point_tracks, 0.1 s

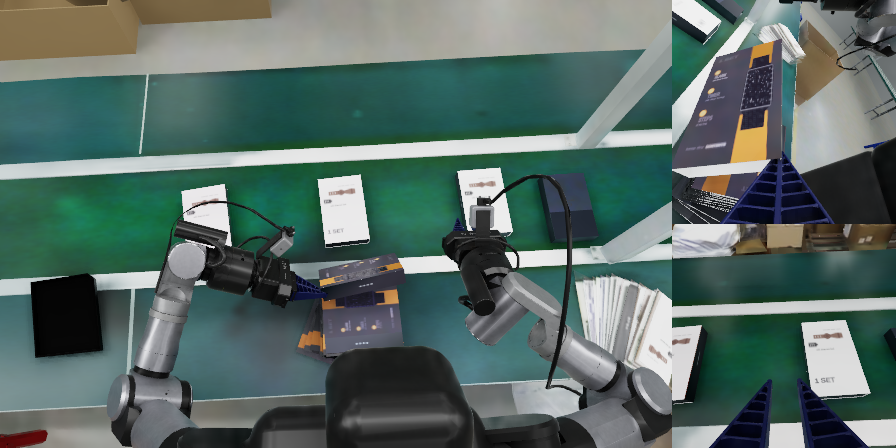R 274 -6 1140, -4 -58 82, 100 -5 2, 25. L -26 140 1087, 94 23 27, 12 50 -86, 1. Camera 1281, -1 -33 -94
0: (479.3, 256.2, 1.042)
1: (454.2, 221.5, 1.140)
2: (475.1, 220.5, 1.141)
10: (265.7, 281.3, 1.055)
11: (323.7, 296.4, 1.078)
12: (322.6, 290.1, 1.096)

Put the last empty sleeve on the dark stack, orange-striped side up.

0: (480.0, 255.9, 1.042)
1: (454.9, 221.2, 1.139)
2: (476.1, 220.0, 1.140)
10: (267.3, 294.4, 1.062)
11: (322.5, 314.6, 1.088)
12: (322.1, 307.8, 1.105)
